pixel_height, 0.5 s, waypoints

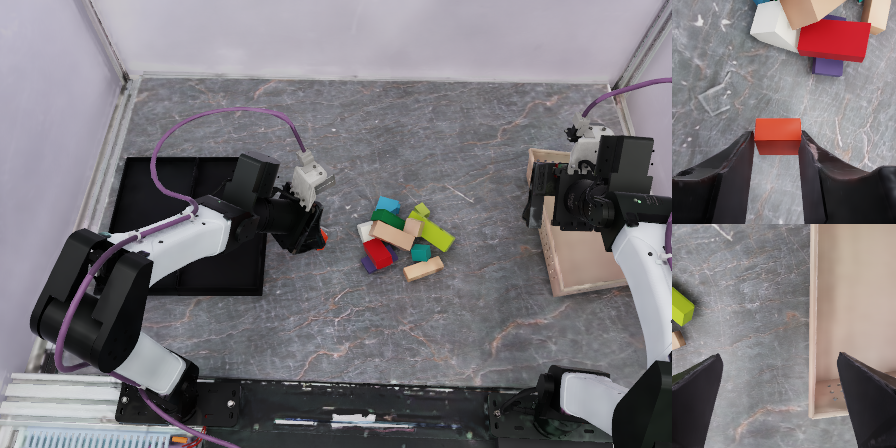R 348 785 469, -6 75 65, 100 7 1, 84. L -46 869 473, 71 64 30, 54 -22 -81, 29. Camera 955, -1 87 50, 100 1 0

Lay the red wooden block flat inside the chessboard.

R553212170500500500500 L277248076465473539471
